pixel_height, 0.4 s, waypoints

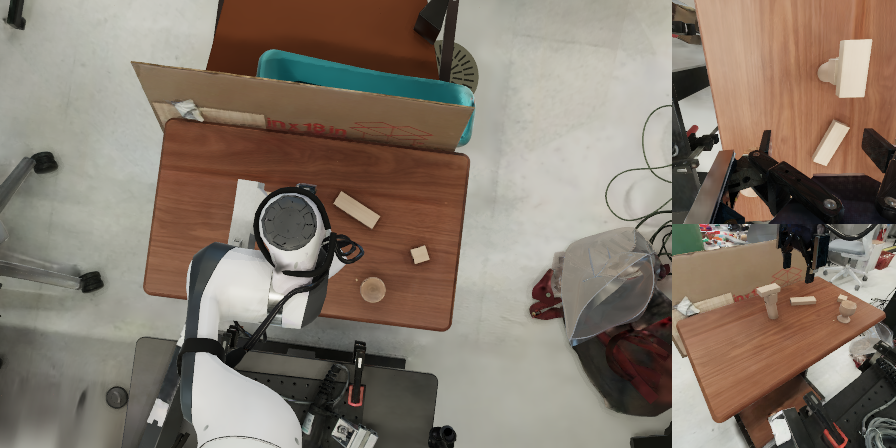R -60 1189 43, 0 100 1, 15 -1 99, 88. Camera 1333, 0 100 5, 100 0 0

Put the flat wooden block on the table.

R276199109499501500500
